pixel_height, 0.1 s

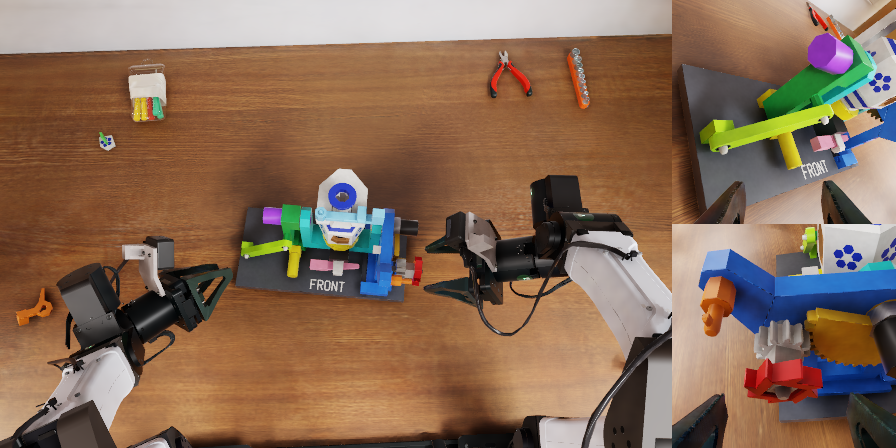R 146 771 233, -86 50 4, 11 12 99, 60. L -169 804 234, 72 33 62, 63 -68 -37, 38. Camera 906, 1 93 36, 100 -1 0

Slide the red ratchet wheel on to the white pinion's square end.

R427271132495501501501 L218274101500500500501
